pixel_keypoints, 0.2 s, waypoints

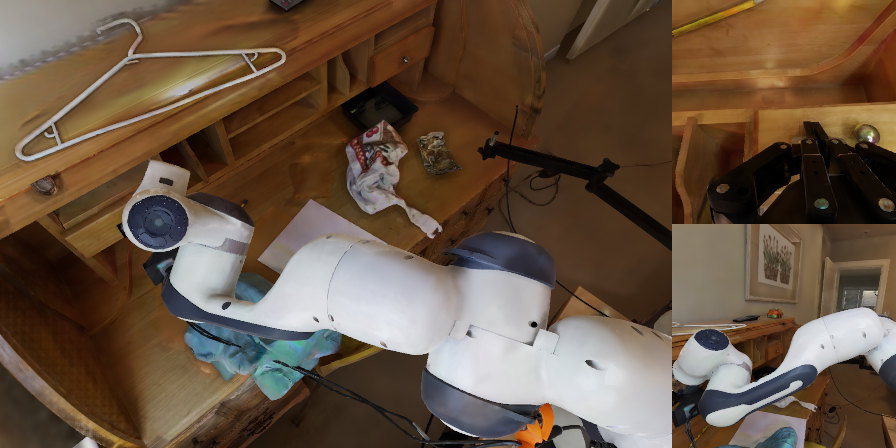R -366 -23 816, -42 -7 90, -79 51 -33, 0. Camera 1054, 0 -52 -86

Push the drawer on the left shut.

R320485500322477499313485499
